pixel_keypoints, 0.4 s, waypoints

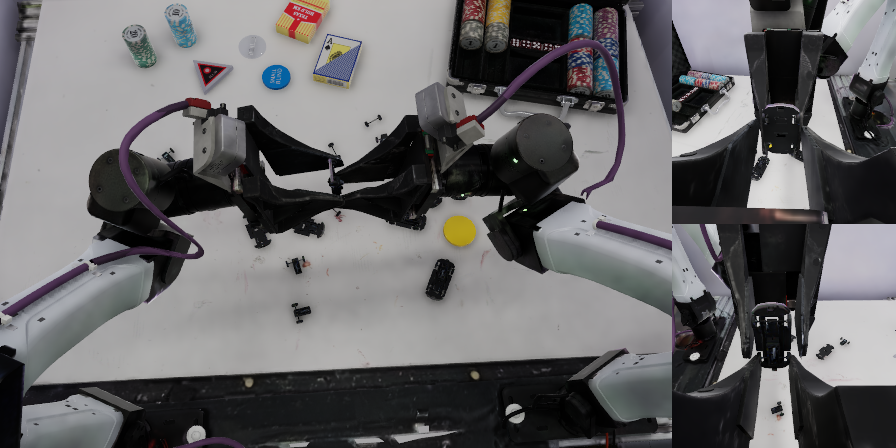R 8 -41 614, -99 3 -16, -8 -92 38, 28. L -7 -49 595, 98 -15 -13, 9 92 -38, 38. Camera 803, 0 -37 -93

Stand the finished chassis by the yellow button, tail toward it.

R610442502509456512508431494 L387459503493466504490399501
